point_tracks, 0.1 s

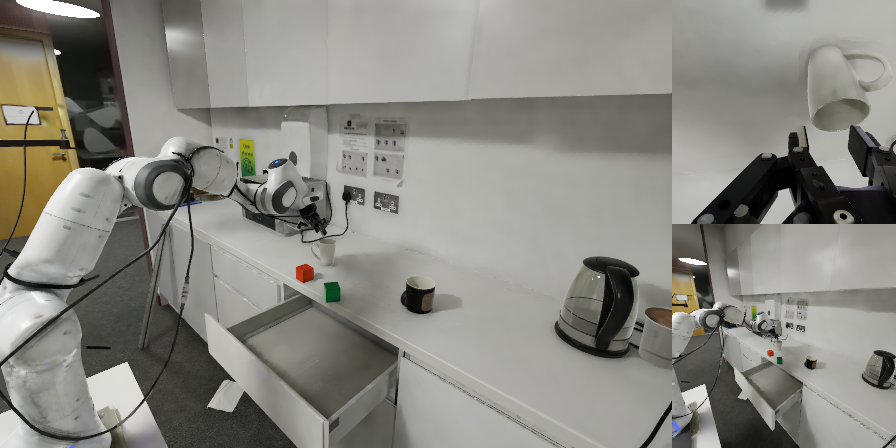R -58 28 1264, 38 65 66, -68 -29 67, 37. Camera 578, 1 -95 -30
0: (307.4, 210.2, 1.185)
1: (325.7, 233.6, 1.245)
2: (316.2, 229.0, 1.283)

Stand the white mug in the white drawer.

0: (310.3, 210.1, 1.196)
1: (328.2, 233.6, 1.255)
2: (318.0, 229.9, 1.292)
